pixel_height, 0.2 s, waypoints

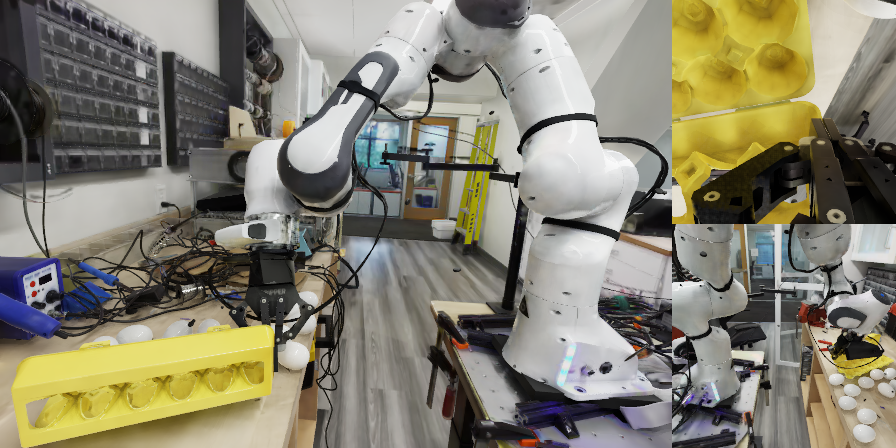R -77 309 439, 9 90 -42, 99 -3 15, 3. Camera 383, 1 21 98, 100 -5 0

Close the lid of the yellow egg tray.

R265360076460499488497
